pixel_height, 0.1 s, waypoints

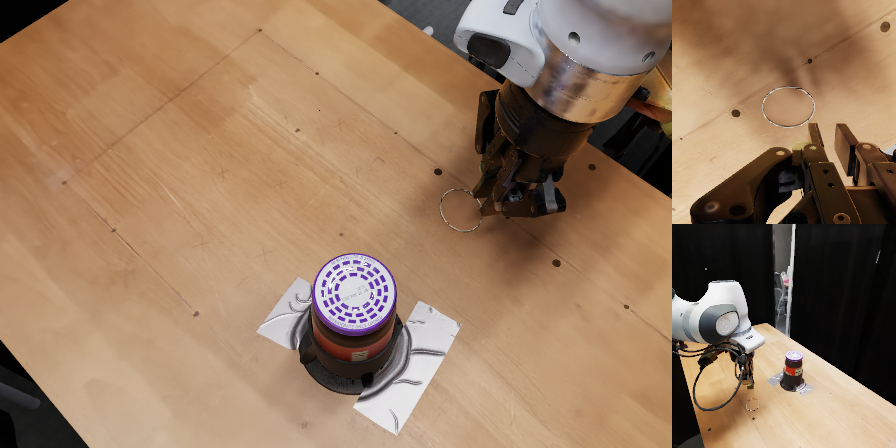R 146 524 300, -13 99 -4, 24 0 -97, 17. Camera 597, 0 89 46, 100 0 0

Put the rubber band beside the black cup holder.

R480211046501498500499
